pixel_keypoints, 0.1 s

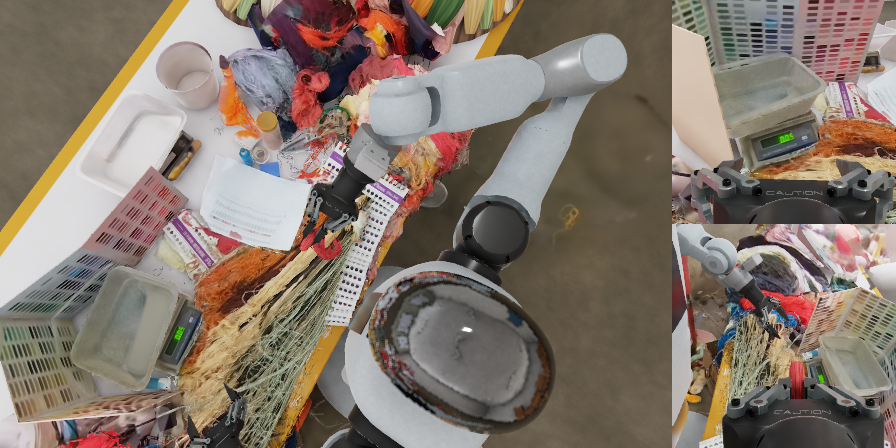R -56 37 816, -53 71 46, -83 -55 -12, 12. L -288 389 1000, -55 -46 70, 73 -66 14, 101. Camera 1265, 0 -23 -97

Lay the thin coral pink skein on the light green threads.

R495494540468568535458560537
